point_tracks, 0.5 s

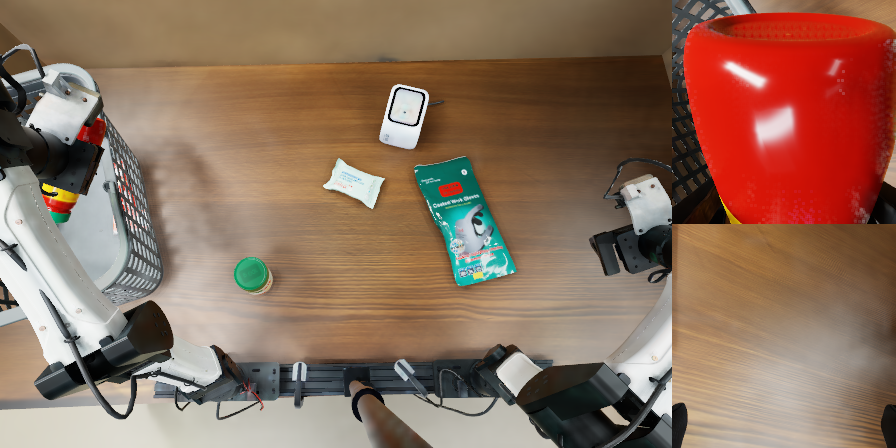R 489 13 707, 14 -18 97, 90 -39 -20, 103. L -377 -90 603, -21 -9 97, 91 35 23, 55. Camera 912, 0 -31 -95
0: (673.0, 248.2, 0.590)
1: (590.0, 245.4, 0.719)
2: (665.9, 217.2, 0.695)
10: (30.9, 155.2, 0.486)
11: (99.5, 171.0, 0.611)
12: (44.1, 150.9, 0.594)

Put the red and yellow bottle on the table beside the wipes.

0: (673.2, 248.4, 0.590)
1: (590.1, 245.5, 0.719)
2: (666.2, 217.4, 0.695)
10: (81.9, 148.0, 0.500)
11: (142.0, 167.5, 0.624)
12: (98.0, 143.8, 0.613)
